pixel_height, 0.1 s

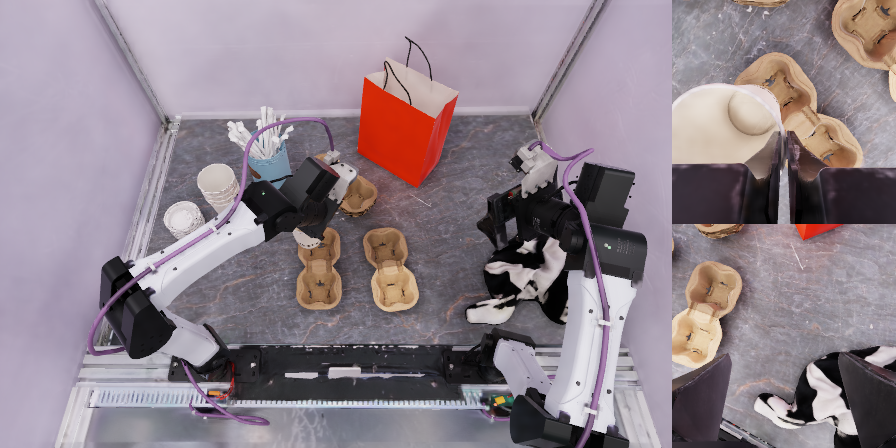R 282 650 387, -40 56 72, 87 -1 49, 85. L -53 759 432, 31 81 50, 79 7 -61, 4. Camera 953, -3 87 49, 100 3 0

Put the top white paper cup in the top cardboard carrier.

R501213303500500500501 L327227182503500498497
